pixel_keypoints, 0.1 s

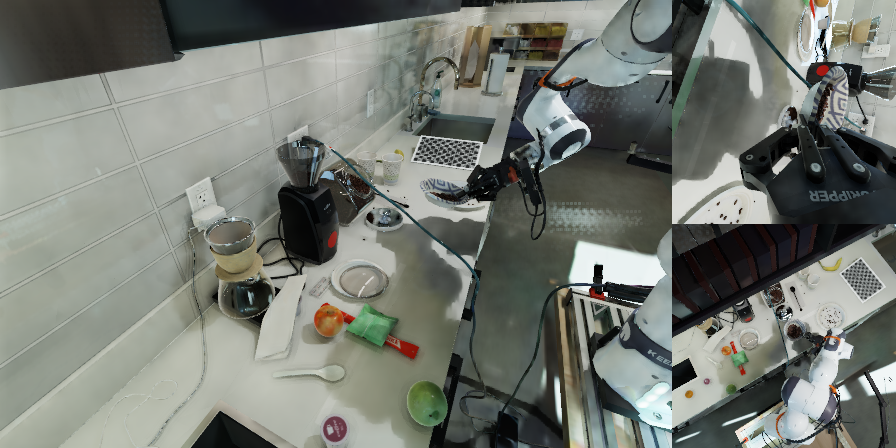R 378 -83 975, -83 48 28, -55 -68 -48, 11. Camera 640, -3 -83 -55

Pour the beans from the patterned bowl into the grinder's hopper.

R659426445619459447616450451
